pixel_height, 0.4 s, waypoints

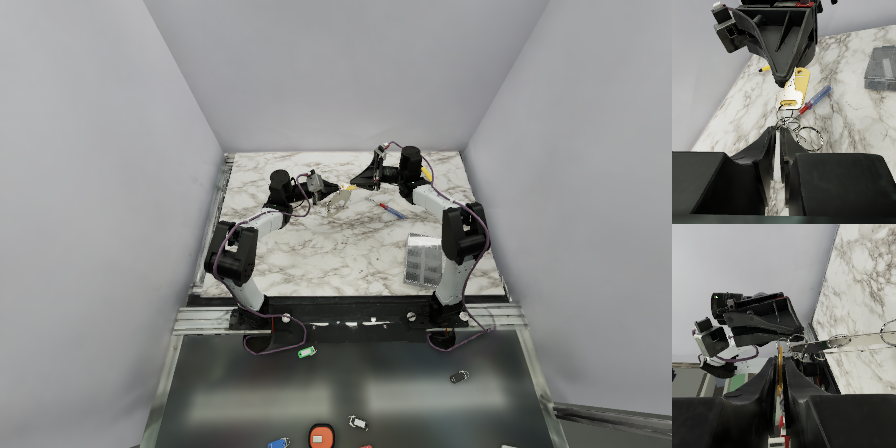R 65 706 573, -98 8 17, 10 98 14, 3. L 1 725 560, 96 -2 28, 27 29 -92, 3. Camera 952, 0 87 50, 100 0 0

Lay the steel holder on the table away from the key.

R355182247501499500497 L336186232497497499497
